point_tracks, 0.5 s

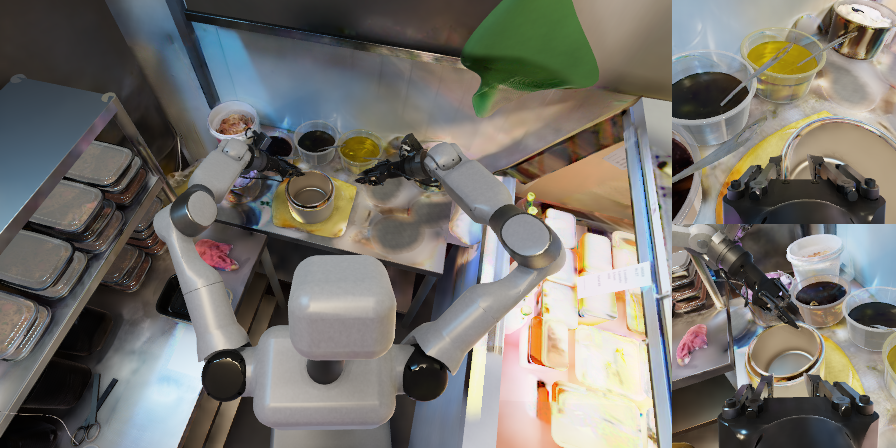R 71 -148 1230, -75 9 66, 46 -65 61, 33. L -127 -189 1396, 63 8 77, 56 64 -53, 27. Camera 1243, 0 -50 -86
0: (389.7, 171.0, 1.151)
1: (354.7, 182.5, 1.213)
2: (361.7, 173.0, 1.246)
10: (276.2, 165.5, 1.303)
11: (304.5, 175.8, 1.383)
12: (297.8, 168.3, 1.408)

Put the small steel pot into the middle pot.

0: (389.8, 171.0, 1.151)
1: (354.6, 182.6, 1.213)
2: (361.8, 172.8, 1.246)
10: (267.2, 161.6, 1.267)
11: (297.2, 172.9, 1.345)
12: (289.5, 164.3, 1.374)
